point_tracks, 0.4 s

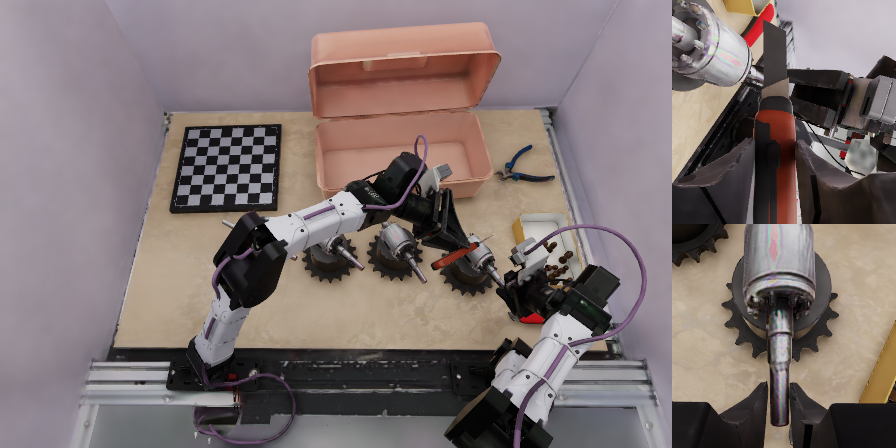R 358 135 913, -35 -31 88, 87 -46 18, 16. L 250 39 871, 90 34 28, 39 -32 -86, 31. Camera 977, -3 -47 -88
0: (548.8, 315.8, 0.807)
1: (497.5, 291.7, 0.910)
2: (510.9, 283.4, 0.916)
10: (408.9, 223.3, 0.837)
11: (467.4, 239.5, 0.849)
12: (451.4, 246.7, 0.893)

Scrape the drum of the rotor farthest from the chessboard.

0: (548.8, 315.7, 0.807)
1: (500.6, 289.8, 0.911)
2: (508.0, 285.2, 0.915)
10: (405.2, 219.1, 0.866)
11: (457.3, 235.2, 0.892)
12: (451.4, 238.2, 0.909)
